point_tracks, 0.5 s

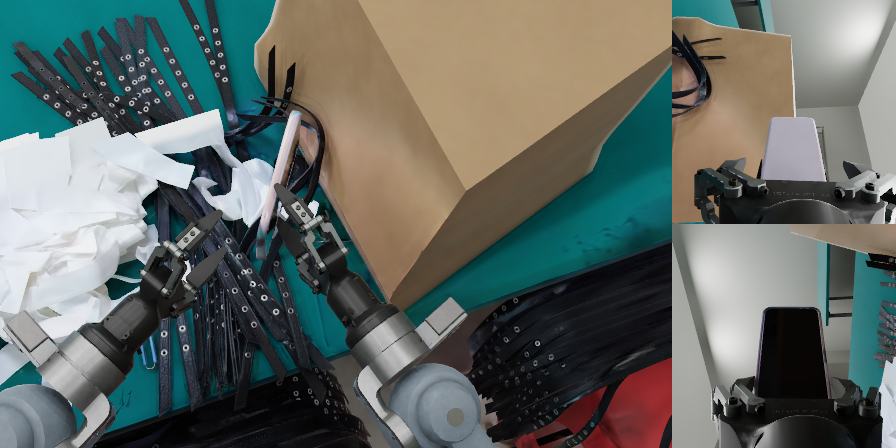R -68 -23 858, -60 -75 28, -9 41 91, 83. L -128 7 838, 63 -68 37, 9 -41 -91, 103. Camera 1125, 0 -43 -90
0: (338.8, 283.1, 0.824)
1: (278.5, 184.2, 0.811)
2: (277.2, 222.1, 0.904)
10: (148.9, 305.6, 0.793)
11: (221.4, 206.6, 0.782)
12: (226.7, 250.2, 0.894)

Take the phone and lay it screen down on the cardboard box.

0: (338.6, 283.3, 0.824)
1: (278.0, 187.4, 0.817)
2: (276.9, 219.9, 0.897)
10: (193.3, 259.7, 0.818)
11: (264.3, 163.2, 0.806)
12: (264.1, 210.7, 0.918)
